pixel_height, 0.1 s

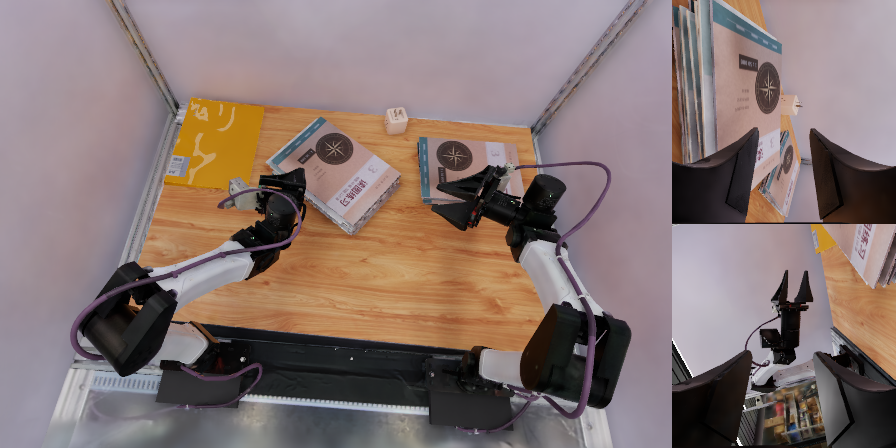R 240 673 369, -82 17 54, 2 96 -26, 59. L -81 737 446, -6 29 96, 24 -93 29, 43. Camera 921, 2 91 41, 100 -2 0

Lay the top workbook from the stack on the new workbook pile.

R442196249500500500501 L293187161491501508501
